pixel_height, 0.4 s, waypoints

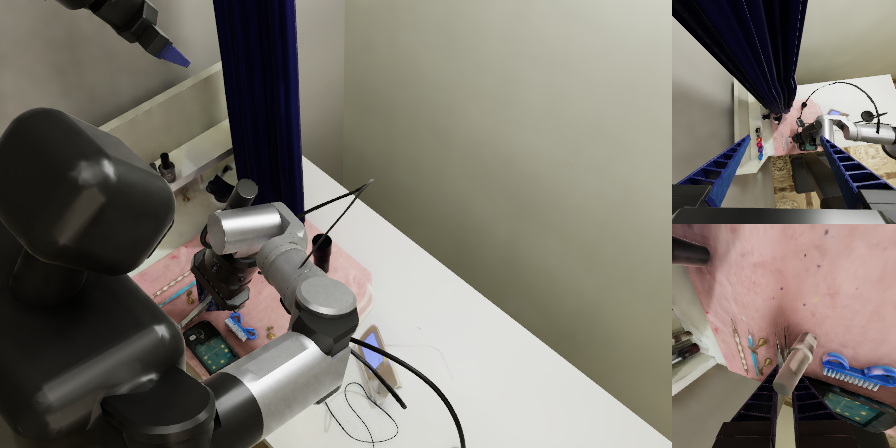R -237 1190 799, -35 92 18, 66 37 -66, 17. L -235 669 885, 47 81 35, 59 0 -81, 103. Camera 1208, 0 77 64, 100 0 0

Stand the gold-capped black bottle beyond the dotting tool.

R209297039500501500501
